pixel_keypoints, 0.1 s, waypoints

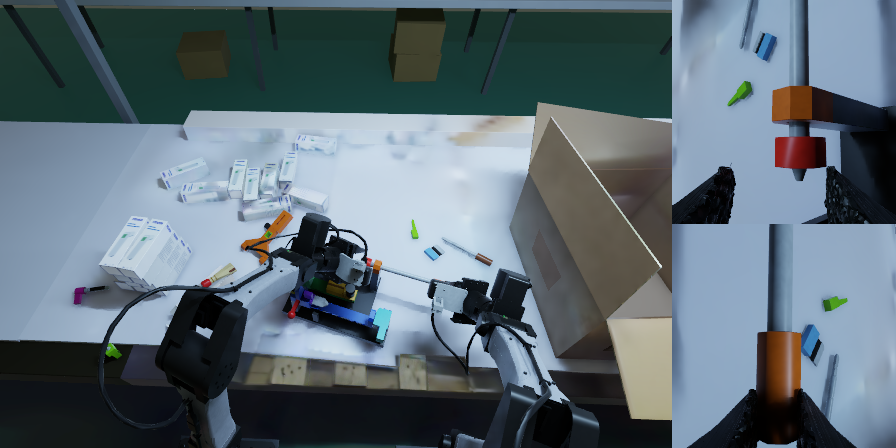R 274 155 839, -27 -20 94, 23 -96 -14, 20. L 61 89 867, 74 7 67, -23 96 15, 47. Camera 872, -1 -62 -78

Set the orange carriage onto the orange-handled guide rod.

R644626500610600498613589502 L486559493519581493526540493
